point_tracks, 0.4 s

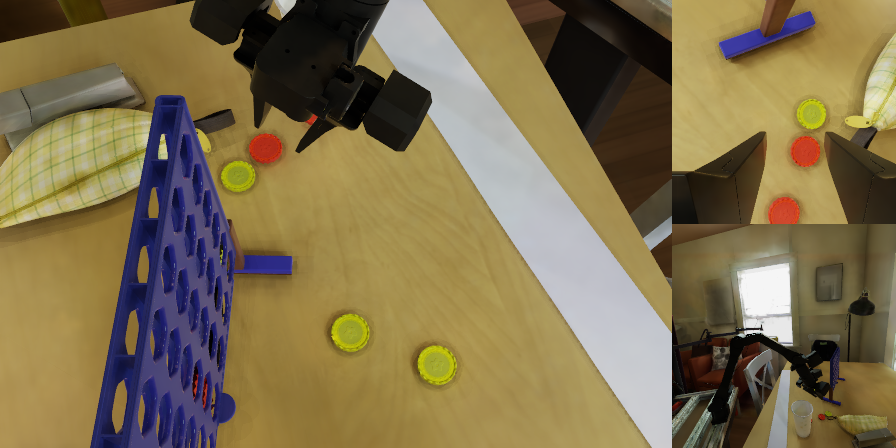R -44 -81 546, -39 61 69, -86 -52 -3, 36. Camera 532, 0 -46 -89
0: (340.3, 7.9, 0.462)
1: (312.4, 144.7, 0.546)
2: (255.3, 110.0, 0.545)

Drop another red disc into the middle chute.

0: (269.2, 16.4, 0.499)
1: (290.0, 138.4, 0.591)
2: (239.0, 112.1, 0.602)
